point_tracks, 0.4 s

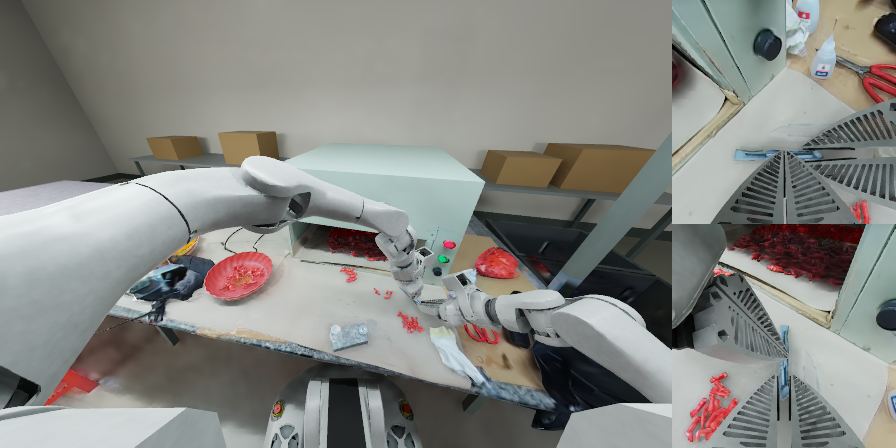R 304 285 659, -29 34 90, 90 -21 37, 13. L 280 262 682, 38 67 63, 43 47 -77, 0. Base. Camera 594, 0 -87 -50
0: (451.6, 307.3, 0.552)
1: (419.3, 307.0, 0.653)
2: (426.2, 303.5, 0.665)
10: (408.7, 280.2, 0.606)
11: (415.3, 298.3, 0.675)
12: (411.2, 294.1, 0.690)
base: (0.000, 0.000, 0.000)

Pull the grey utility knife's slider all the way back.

0: (450.8, 306.9, 0.551)
1: (419.8, 305.8, 0.655)
2: (423.9, 303.7, 0.662)
10: (410.3, 277.0, 0.595)
11: (417.4, 296.4, 0.661)
12: (413.2, 292.2, 0.677)
